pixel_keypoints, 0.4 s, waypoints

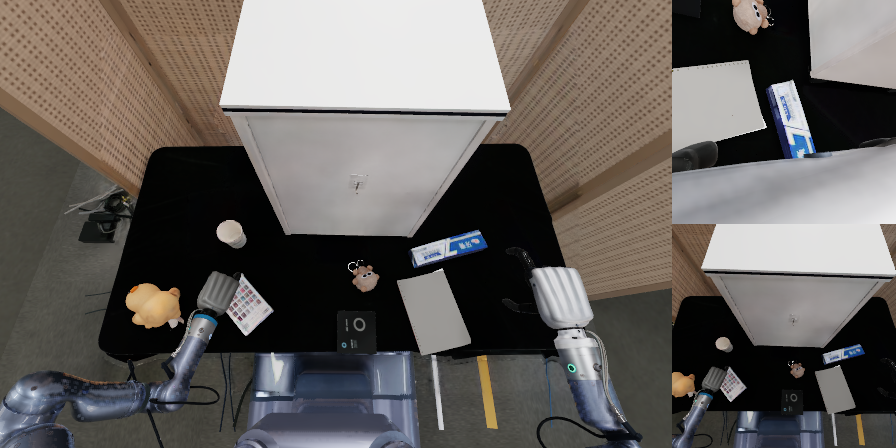R 369 115 613, -44 -6 90, 4 -100 -4, 96, tips -12 78 136, -17 158 142, -21 85 84, -35 80 71, -51 87 61. L -326 205 860, -25 31 92, 26 -89 37, 90, tips -18 83 133, -12 158 137, 6 84 83, 22 84 71, 39 90 64. Camera 891, 0 -38 -93

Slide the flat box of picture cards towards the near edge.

R740604500672619500675542500i500500500 L402601498417578501393631500t500501500i500499500
